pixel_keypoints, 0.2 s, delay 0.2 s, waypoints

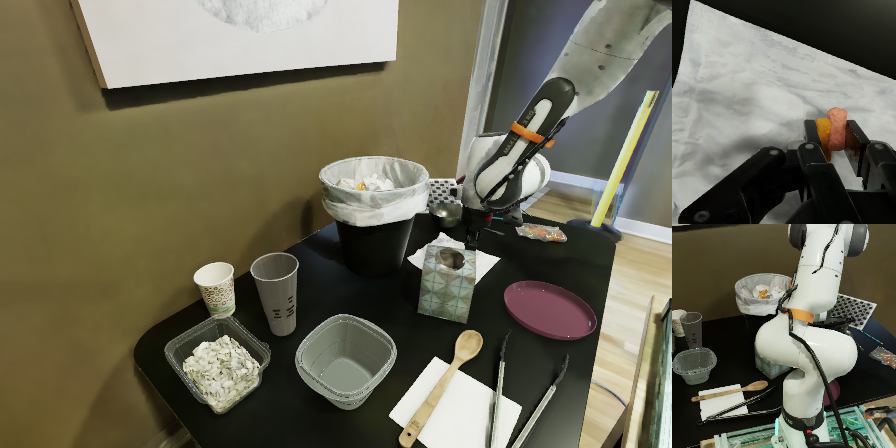R 369 99 918, 2 89 45, -41 42 -81, 20. Camera 566, -3 -88 -47

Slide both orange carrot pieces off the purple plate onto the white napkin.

R635501512629553505629559523
